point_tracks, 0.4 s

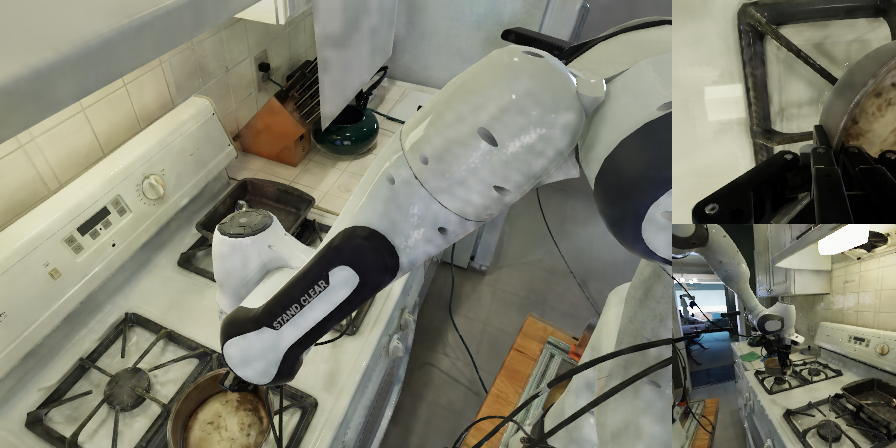R -140 274 730, -8 81 59, -48 48 -73, 5. Camera 777, 0 -71 -71
0: (251.1, 339.4, 0.660)
1: (258.0, 379.7, 0.739)
2: (248.9, 390.8, 0.721)

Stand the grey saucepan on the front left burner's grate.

0: (242.9, 340.7, 0.662)
1: (249.8, 381.7, 0.740)
2: (242.3, 390.9, 0.725)
